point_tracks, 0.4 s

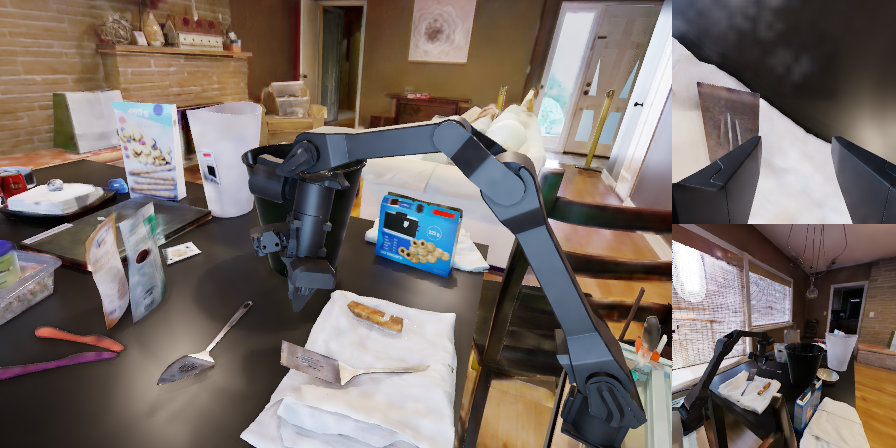R -65 119 603, -20 95 23, -26 -27 93, 37. Camera 476, 4 -91 -41
0: (309.3, 227.1, 0.576)
1: (298.8, 306.5, 0.576)
2: (293.2, 290.3, 0.629)

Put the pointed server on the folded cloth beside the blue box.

0: (248.2, 259.9, 0.623)
1: (220.5, 330.0, 0.617)
2: (213.6, 310.8, 0.662)
